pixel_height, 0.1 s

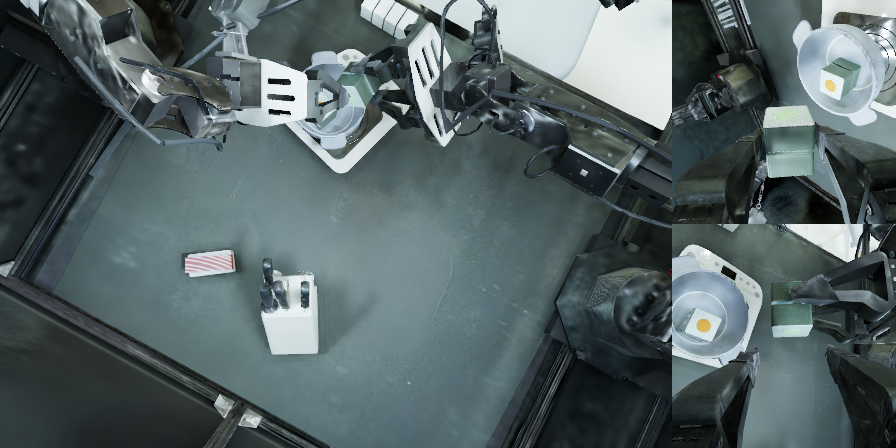R -14 538 201, 67 68 29, 74 -60 -29, 51. L 39 570 232, -68 62 40, 41 77 -49, 36. Camera 778, 0 100 9, 100 0 0

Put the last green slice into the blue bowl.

R337099225501500499499 L366082209500500500464
